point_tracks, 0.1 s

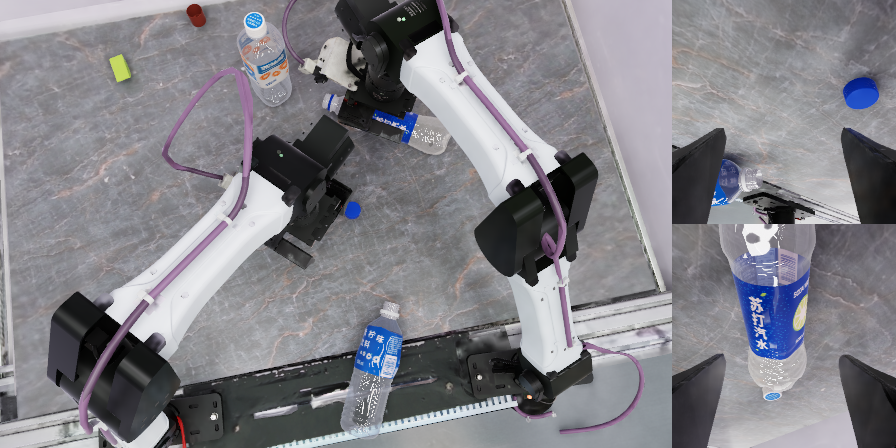R 103 -189 712, 0 2 100, 34 -94 2, 85. L -24 14 694, -1 20 98, 53 -83 18, 84. Camera 753, 0 -19 -98
0: (411.2, 84.9, 0.592)
1: (387.8, 139.3, 0.711)
2: (409.2, 80.2, 0.713)
10: (319.0, 216.1, 0.576)
11: (337.9, 206.0, 0.703)
12: (303.4, 260.0, 0.684)

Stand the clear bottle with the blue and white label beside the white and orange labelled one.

0: (404.5, 94.6, 0.637)
1: (386.1, 148.5, 0.753)
2: (405.7, 93.3, 0.760)
10: (319.0, 216.1, 0.576)
11: (338.1, 205.8, 0.703)
12: (303.3, 260.3, 0.684)
